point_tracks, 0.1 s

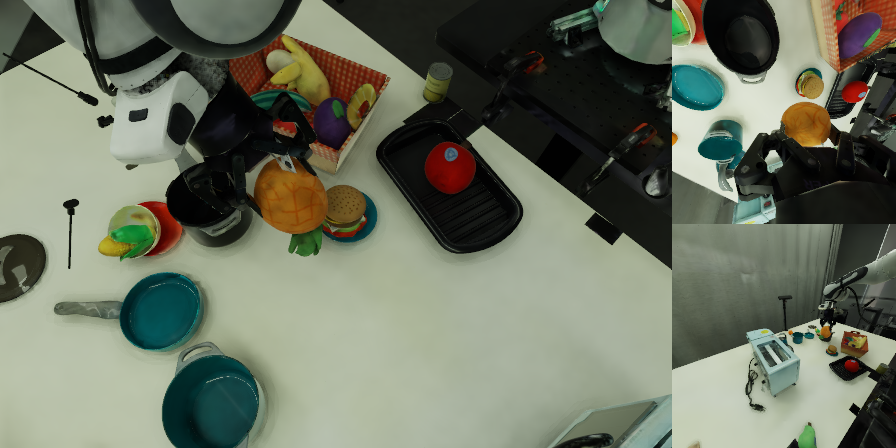R -61 -40 539, 41 49 77, 78 -62 -2, 72. Camera 650, 0 -45 -89
0: (224.7, 124.6, 0.447)
1: (255.1, 214.6, 0.540)
2: (315.1, 166.4, 0.538)

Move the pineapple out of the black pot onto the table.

0: (265.5, 143.7, 0.446)
1: (309.5, 226.7, 0.528)
2: (341.1, 195.7, 0.531)
